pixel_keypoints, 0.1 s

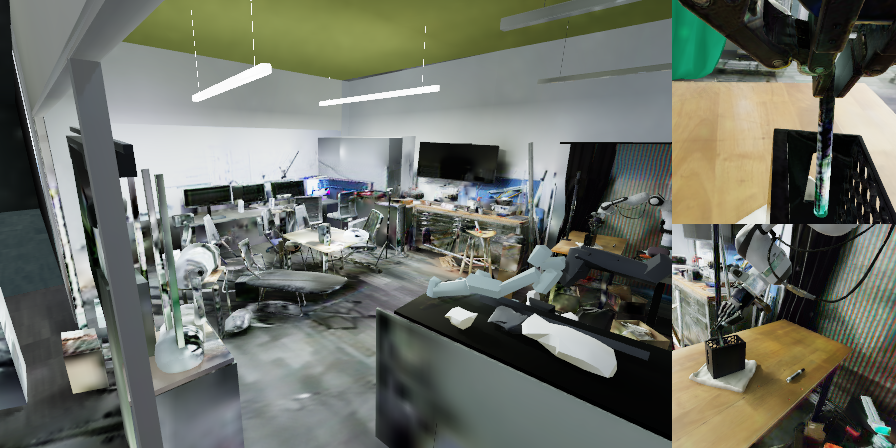R 3056 64 3869, -56 82 -13, -58 -27 77, 10. Camera 1231, 0 -97 -25

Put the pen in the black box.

R758502504754514506753513502
